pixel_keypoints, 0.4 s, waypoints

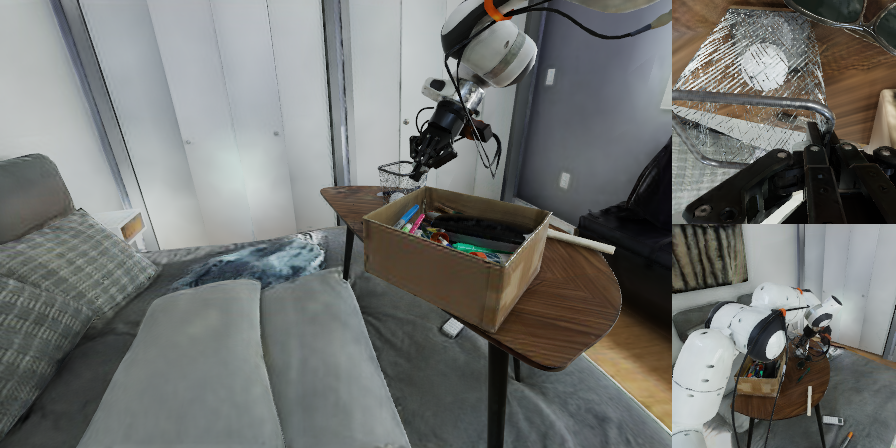R 185 -113 751, -48 87 14, 55 42 -72, 5. Camera 332, -6 -90 -43

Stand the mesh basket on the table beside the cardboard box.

R632255278597345286605348288
